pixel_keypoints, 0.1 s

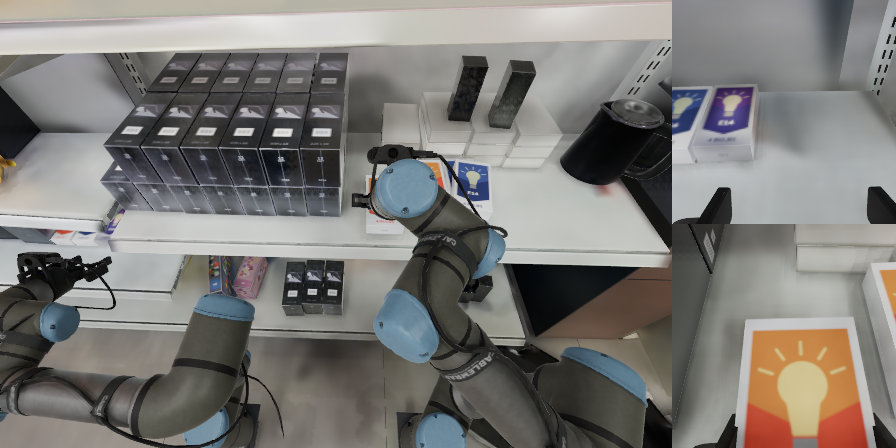R 108 -47 713, 6 -2 100, 100 2 -6, 77. L -700 101 913, 7 -35 93, 100 2 -7, 88. Camera 1187, -3 -61 -80

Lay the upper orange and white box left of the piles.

R551471517534475512558476516
